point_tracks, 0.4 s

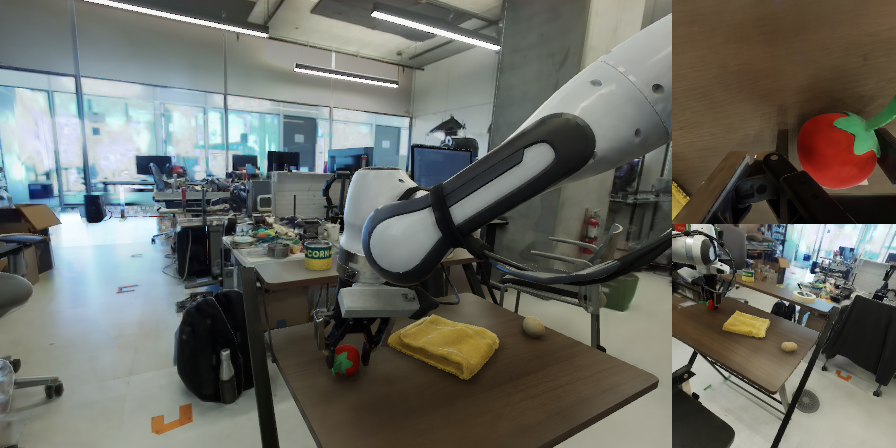R 21 246 586, -13 96 25, -96 -6 -29, 63. Camera 366, 3 -98 -17
0: (357.7, 300.8, 0.556)
1: (369.1, 359.5, 0.598)
2: (325.4, 362.6, 0.574)

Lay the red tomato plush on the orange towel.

0: (356.1, 301.4, 0.555)
1: (352.3, 360.5, 0.590)
2: (340.4, 361.2, 0.584)
